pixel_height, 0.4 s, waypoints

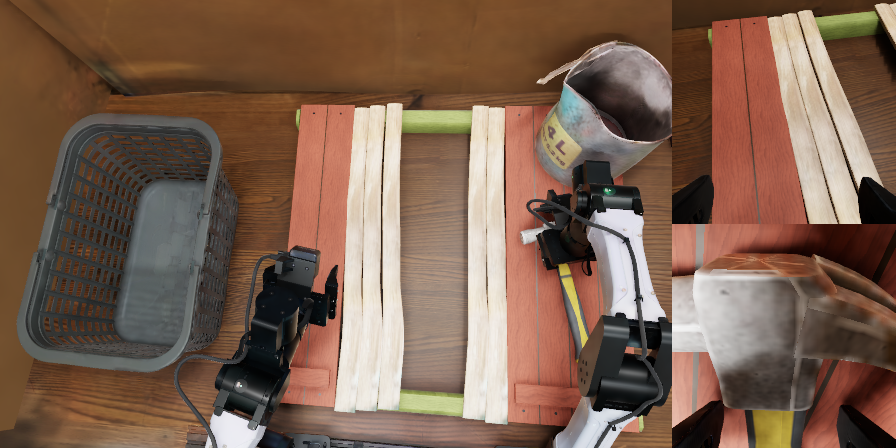R 293 1061 209, -4 99 -13, 99 6 16, 54. L -152 882 168, 19 59 79, 97 1 -24, 70. Camera 1128, -12 96 26, 99 13 0

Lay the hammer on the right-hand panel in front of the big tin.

R561256074502501502479 L312268246
